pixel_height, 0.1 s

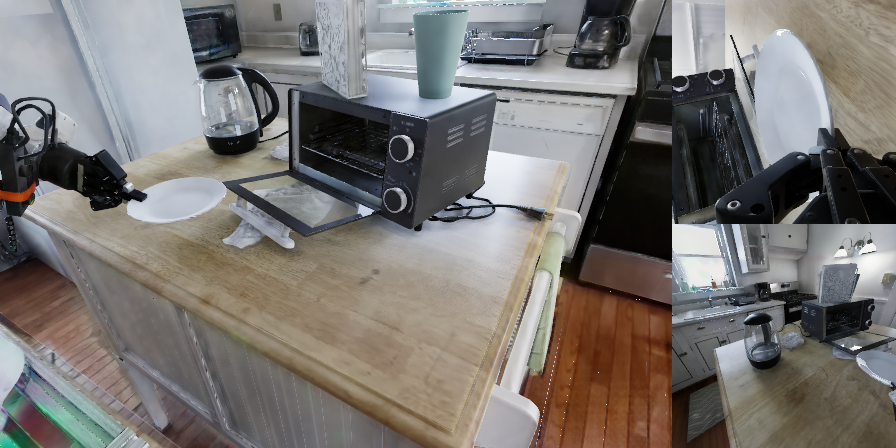R -383 310 622, 89 43 -14, -42 90 9, 4. Camera 378, -3 53 85, 100 5 0

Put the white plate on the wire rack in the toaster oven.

R129176117497502499497
